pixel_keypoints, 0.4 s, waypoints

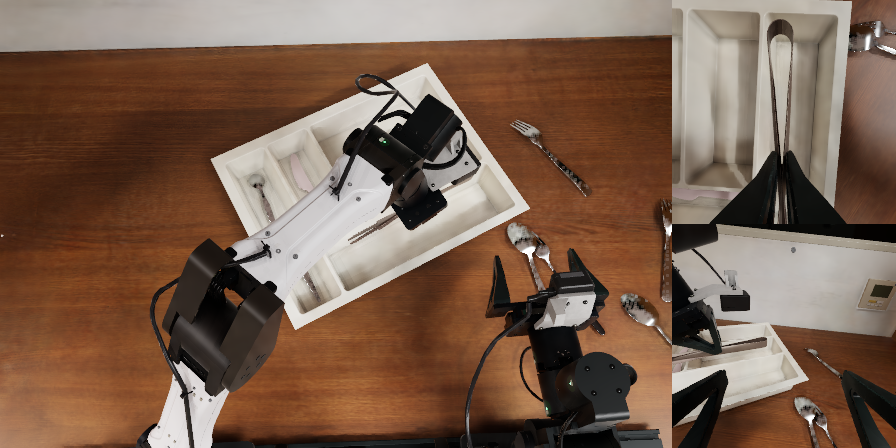R 262 50 733, -7 -89 44, 99 -11 -6, 94. L 126 -36 840, 32 15 94, 52 80 -30, 8. Camera 894, 0 -37 -93

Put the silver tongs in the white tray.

R719691500654563500741550500 L567474569585505560578489557
